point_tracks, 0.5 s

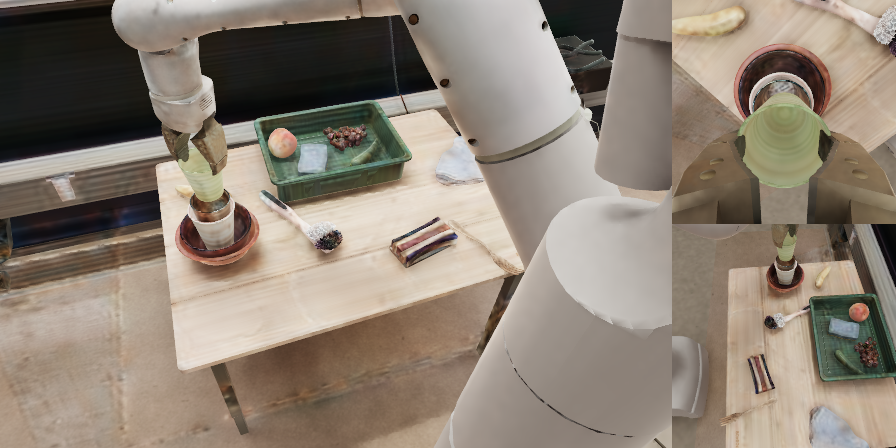R -239 -109 818, 0 69 72, 91 30 -29, 86. Camera 754, 0 -69 -72
0: (184.5, 102.5, 0.731)
1: (176.5, 154.6, 0.833)
2: (225.7, 170.5, 0.802)

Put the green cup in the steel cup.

0: (185.7, 112.1, 0.744)
1: (180.4, 163.1, 0.845)
2: (223.0, 177.3, 0.817)
